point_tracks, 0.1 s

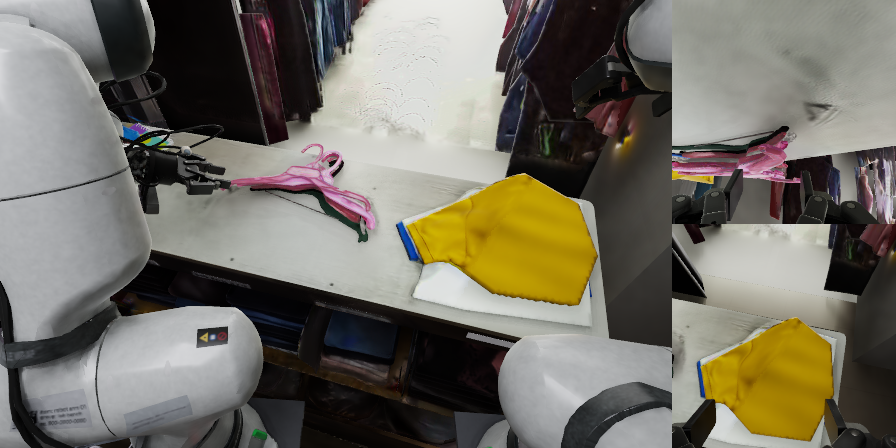R 365 -147 508, 10 18 98, 99 2 -11, 90. L -268 -111 927, 79 8 61, -41 -67 62, 53. Camera 1259, -4 -64 -77
0: (687.1, 56.2, 0.391)
1: (570.9, 112.2, 0.514)
2: (660.7, 111.3, 0.502)
10: (170.9, 168.9, 0.854)
11: (220.2, 168.6, 0.950)
12: (227.1, 186.7, 0.905)

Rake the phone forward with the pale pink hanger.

10: (181.3, 173.0, 0.872)
11: (228.1, 172.6, 0.970)
12: (235.4, 191.5, 0.926)
